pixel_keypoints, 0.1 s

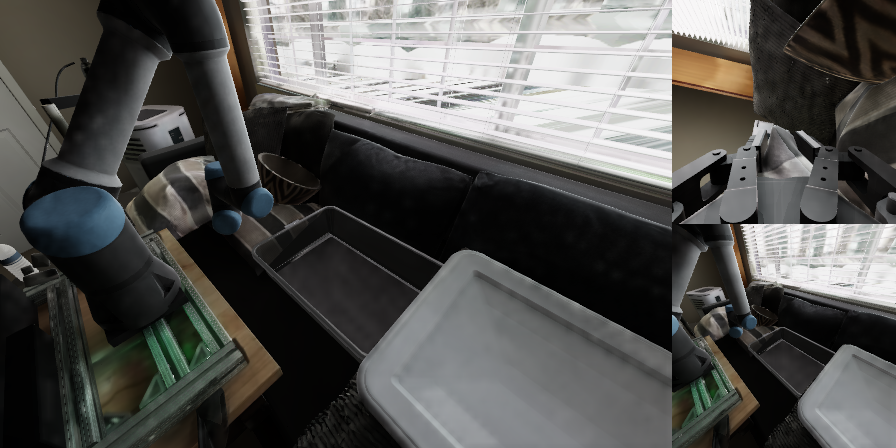R -376 -150 1000, -24 -51 82, 31 76 57, 27. Camera 782, -6 -78 -62

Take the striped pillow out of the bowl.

R403467512401439509405444495
